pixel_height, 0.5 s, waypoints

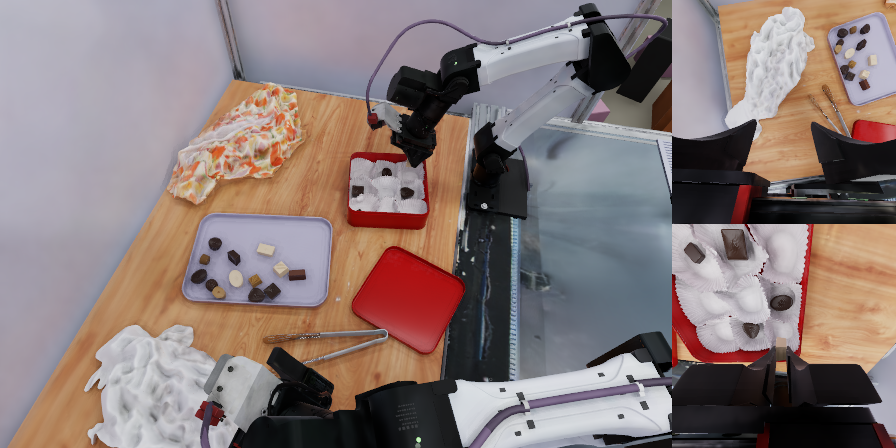R 175 743 679, -34 94 2, 7 0 100, 14. L -92 585 84, -70 64 30, 39 0 92, 86. Camera 817, -1 83 55, 100 1 0

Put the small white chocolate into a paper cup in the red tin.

R410165053500500500493 L267423232
